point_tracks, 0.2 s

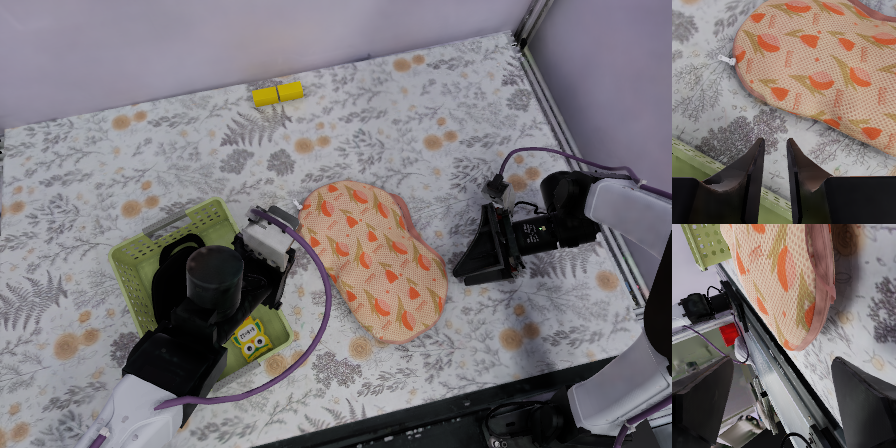R 214 80 713, -87 25 42, 48 28 83, 75. L -76 50 651, 45 -51 73, 85 49 -18, 15. Camera 772, 0 -34 -94
0: (543.4, 256.4, 0.662)
1: (458.6, 266.5, 0.673)
2: (471.7, 277.1, 0.752)
10: (236.4, 308.5, 0.563)
11: (295.5, 262.8, 0.648)
12: (276.2, 251.0, 0.654)

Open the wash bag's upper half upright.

0: (534.6, 256.8, 0.667)
1: (450.5, 267.5, 0.678)
2: (464.8, 277.6, 0.758)
10: (238.3, 311.0, 0.565)
11: (292.1, 262.9, 0.653)
12: (281.2, 256.3, 0.656)
